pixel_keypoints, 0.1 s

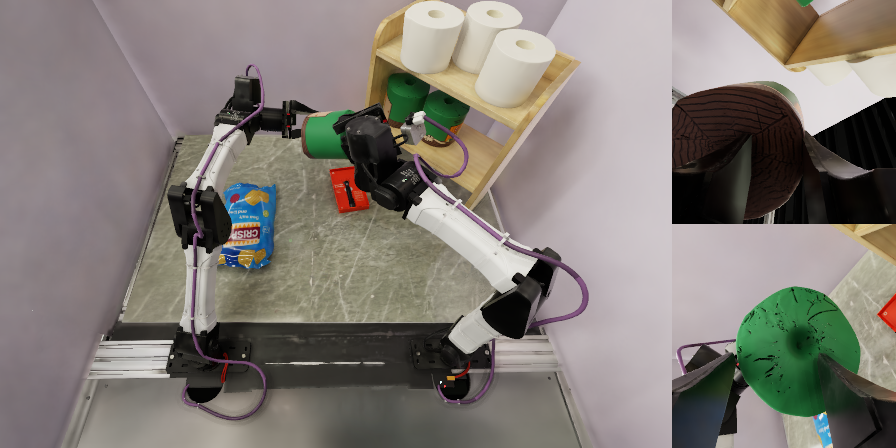R 37 -206 688, 4 -72 69, 48 62 62, 68. L -45 -254 779, 99 3 16, 7 -97 -24, 37. Camera 857, 2 -52 -86

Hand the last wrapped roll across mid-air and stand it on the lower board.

R515397496507321485525373497 L434342497483343500483356489
